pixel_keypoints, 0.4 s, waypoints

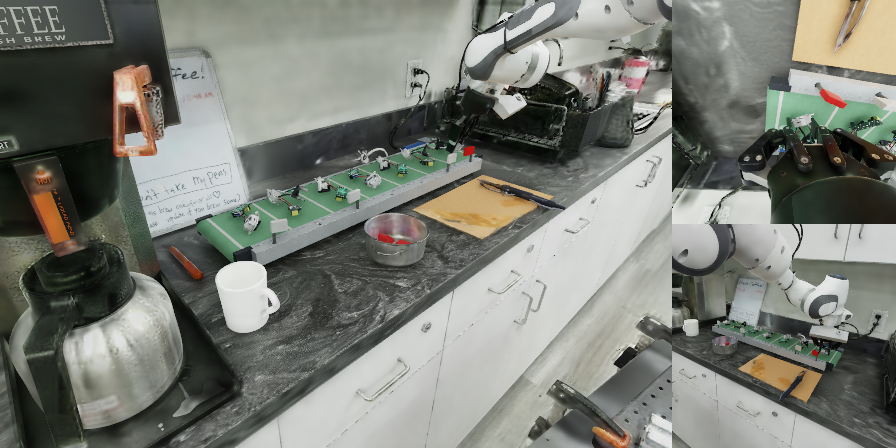R 331 -218 1094, -23 73 65, -65 39 -66, 36. Camera 425, -1 -87 -49

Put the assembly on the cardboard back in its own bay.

R637326500620383490616386508
